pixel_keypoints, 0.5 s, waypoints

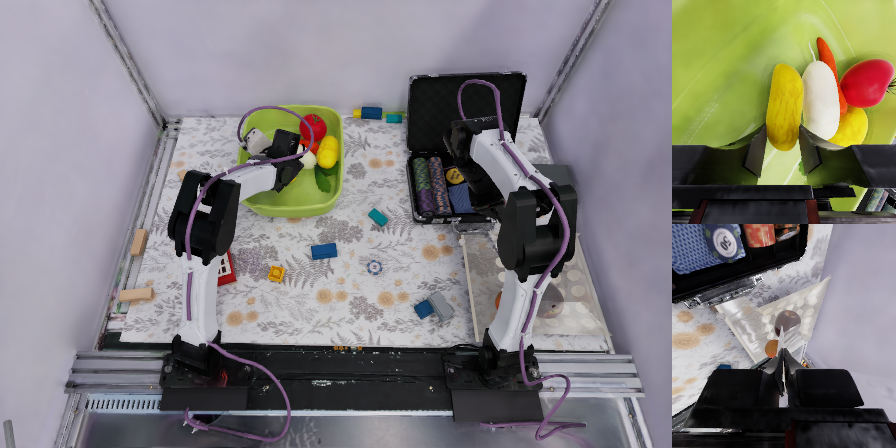R 372 -17 938, 59 46 67, 81 -27 -53, 2. L -141 -143 1154, -21 -23 95, 68 -73 -3, 48. Camera 950, -2 -51 -86

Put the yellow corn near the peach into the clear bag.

R645449500660491498666488502 L453426445456405450441430451
